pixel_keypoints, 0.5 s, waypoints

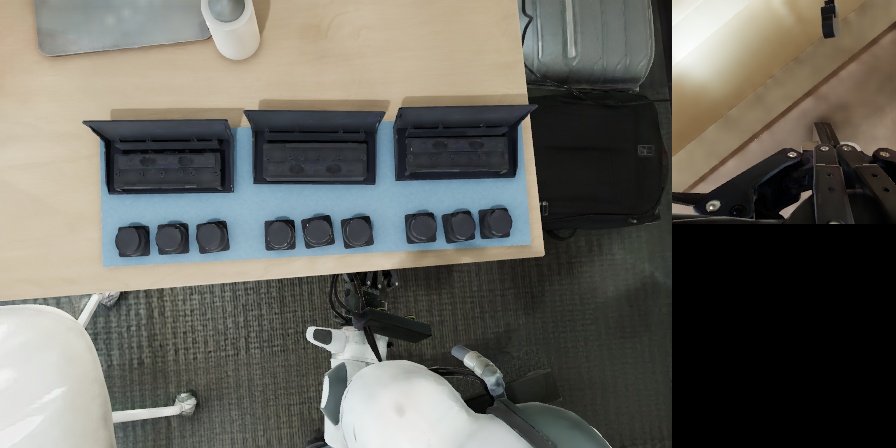R 64 19 959, 13 -95 30, 77 28 57, 0. Camera 793, 4 -7 -100

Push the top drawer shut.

R530620507532516504541520504
